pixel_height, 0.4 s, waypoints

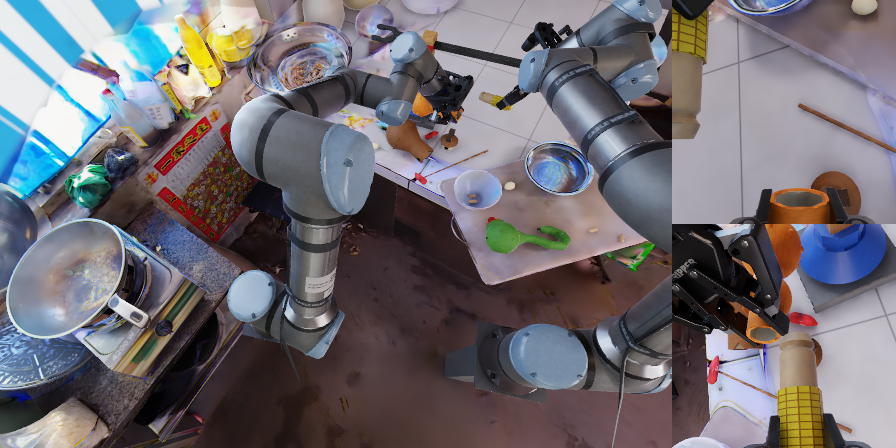R 366 734 665, -47 87 15, 67 24 71, 29. L 262 806 698, 54 84 8, -55 42 -73, 35. Camera 973, -10 91 41, 99 11 0

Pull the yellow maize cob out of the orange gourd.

R520107137518495499472 L457115167500500500466
